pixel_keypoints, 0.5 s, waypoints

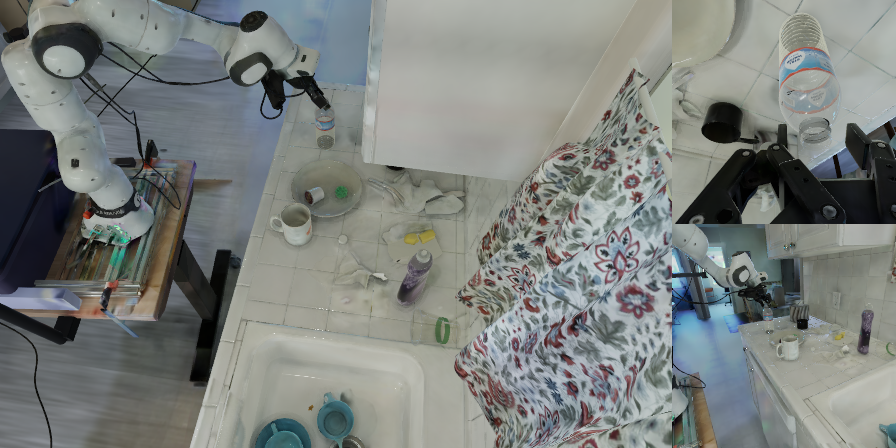R -38 -369 1314, 47 31 83, -37 -78 50, 54. Camera 1308, 0 -53 -84

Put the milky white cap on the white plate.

R459312458481362465474339462
